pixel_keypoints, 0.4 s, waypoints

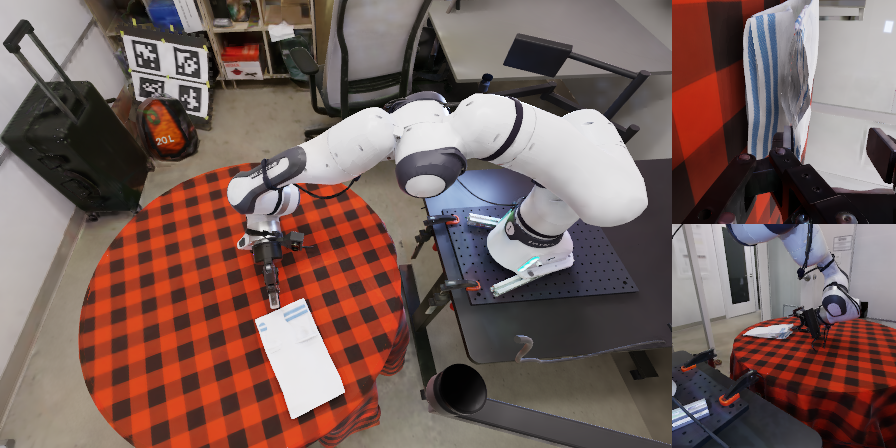R -155 210 837, 20 95 -24, 11 -27 -96, 56. Camera 896, 0 -54 -84

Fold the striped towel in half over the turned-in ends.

R424518432432582494433595453
